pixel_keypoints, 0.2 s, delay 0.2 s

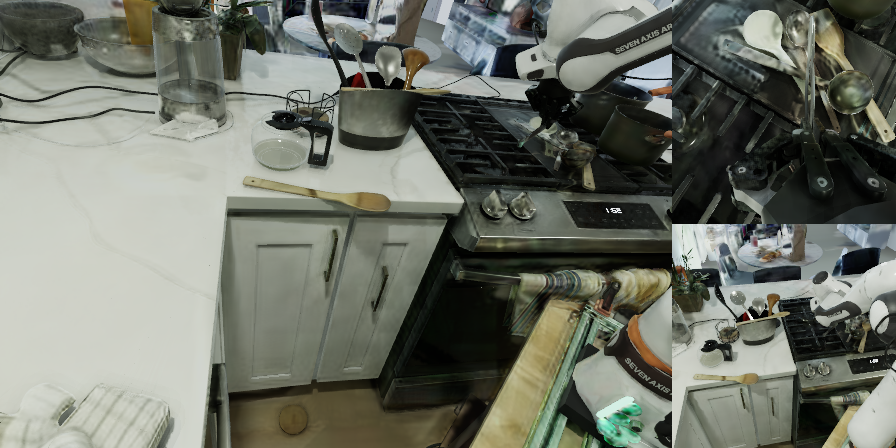R 523 -252 945, 27 49 83, 63 56 -54, 9. Camera 445, 15 -76 -63

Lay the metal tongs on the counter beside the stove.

R720290503706344500713349505
